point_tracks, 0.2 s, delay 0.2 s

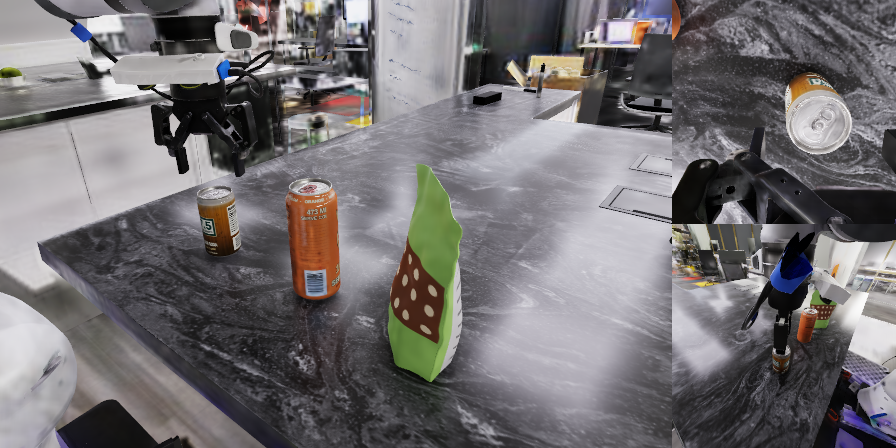R -188 -77 699, 3 90 43, -98 -6 19, 86. Camera 372, -3 -89 -45
0: (199.0, 91.7, 0.647)
1: (244.6, 174.2, 0.689)
2: (179.6, 171.7, 0.709)

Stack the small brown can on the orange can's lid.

0: (204.0, 133.8, 0.672)
1: (248.2, 210.3, 0.716)
2: (185.7, 207.2, 0.736)
